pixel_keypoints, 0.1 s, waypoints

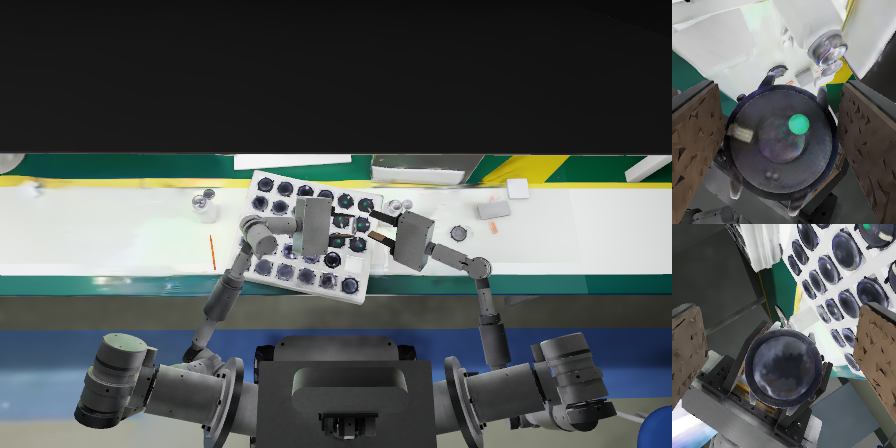R 106 2 1243, -82 -37 43, -2 78 63, 64. L 33 5 1241, 79 0 61, 9 -99 -11, 47. Camera 1369, 2 -32 -95

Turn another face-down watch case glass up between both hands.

R569525499531481497530520501 L475502503512487503512517497
